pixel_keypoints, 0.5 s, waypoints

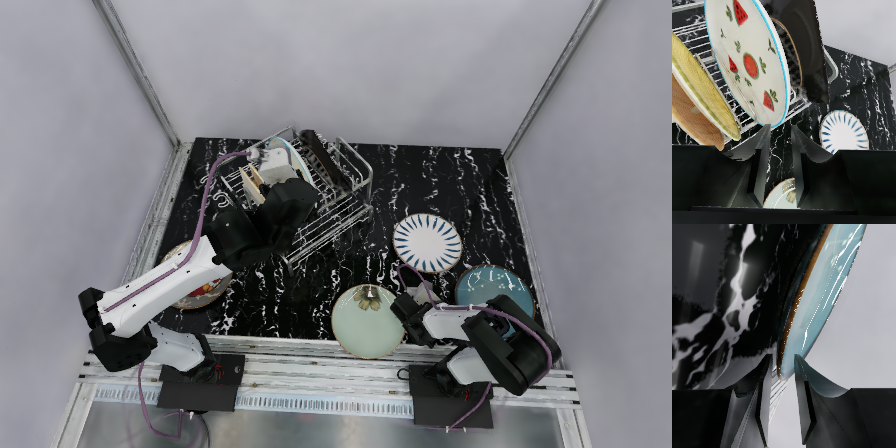R 351 260 971, 72 -11 68, 40 -73 -55, 17. L -69 -62 770, 11 -61 79, 95 -17 -26, 19. Camera 994, 1 -51 -86

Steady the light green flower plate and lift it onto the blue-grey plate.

R601671465621654469629642468 L459541506486494513471493511
